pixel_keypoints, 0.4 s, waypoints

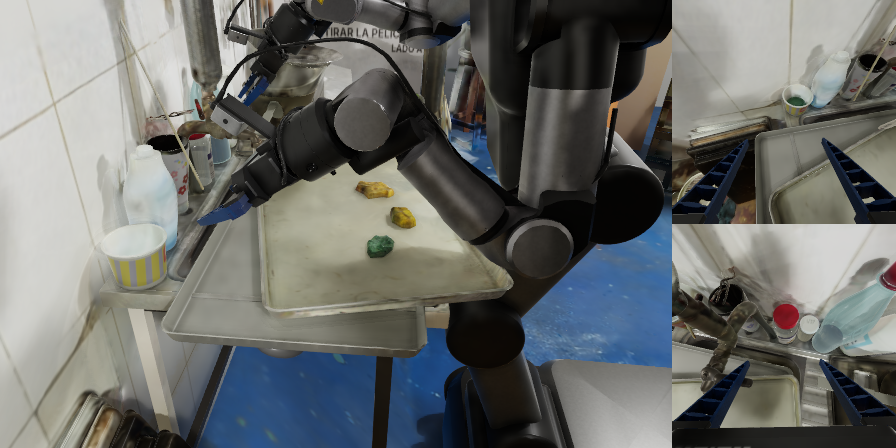R -212 -280 1212, -62 71 33, -14 -51 85, 101. L -167 -32 785, -79 38 48, 26 -50 82, 101. Camera 748, 0 -86 -51

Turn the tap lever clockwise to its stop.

R446254502415331502416307502
